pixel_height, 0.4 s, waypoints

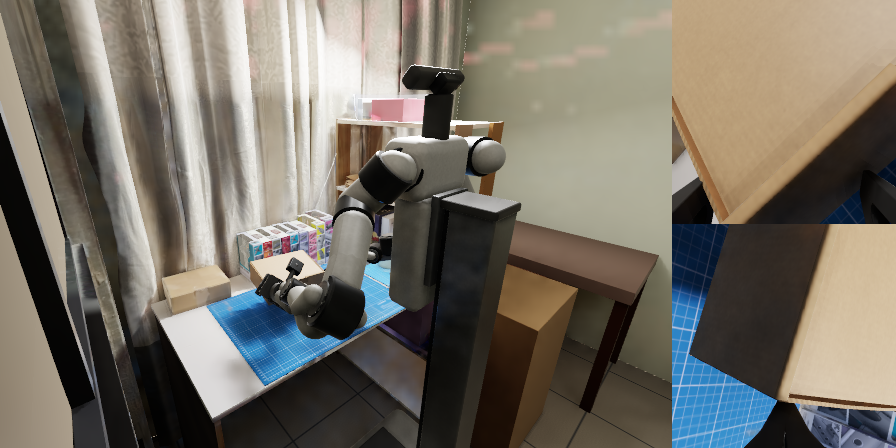R -35 533 1001, -77 59 24, -52 -80 31, 0. L -196 548 881, -39 48 79, 80 60 3, 66. Camera 679, 0 34 94, 100 0 0

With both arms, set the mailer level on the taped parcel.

R310267168504497503500 L260291144501505498499
